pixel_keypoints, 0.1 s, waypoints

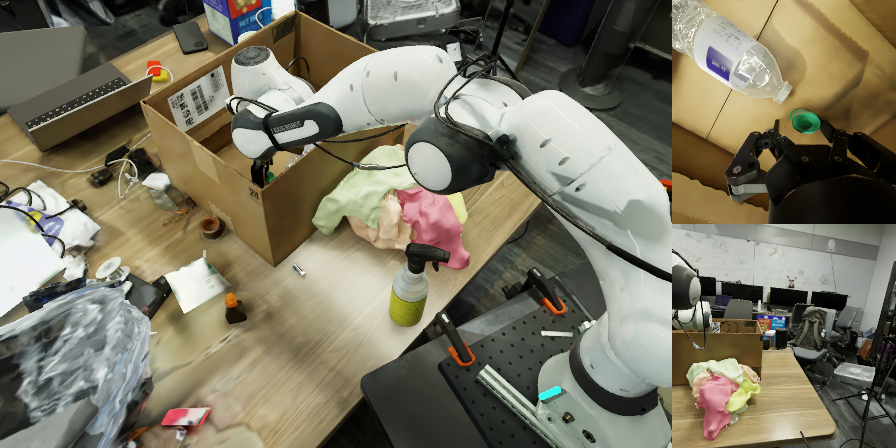R -167 -115 1213, -3 56 83, -10 82 -56, 71. Camera 952, 0 -59 -81

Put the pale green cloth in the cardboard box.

R423331437431371442424412442
